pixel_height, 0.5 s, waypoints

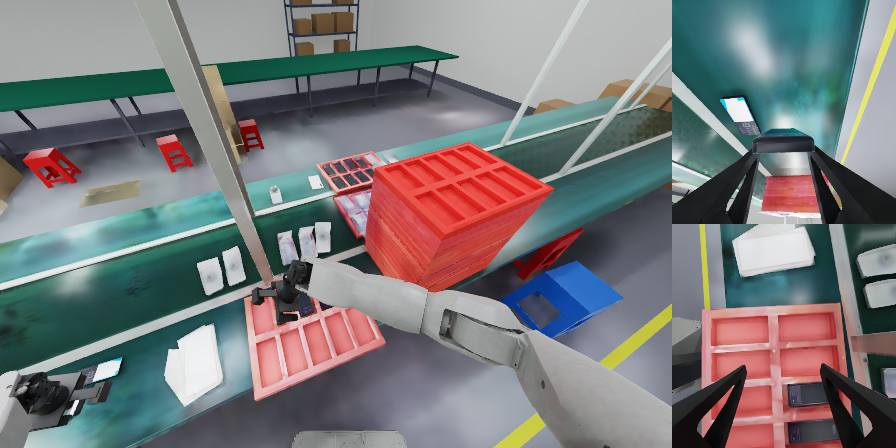R -190 729 307, -48 87 -14, -30 -1 95, 87. L -690 754 67, -27 96 -1, 19 5 -98, 55. Base. Camera 883, 0 72 69, 100 0 0

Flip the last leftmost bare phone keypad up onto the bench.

R278310154500500500499 L073404102489488518459 B500500500
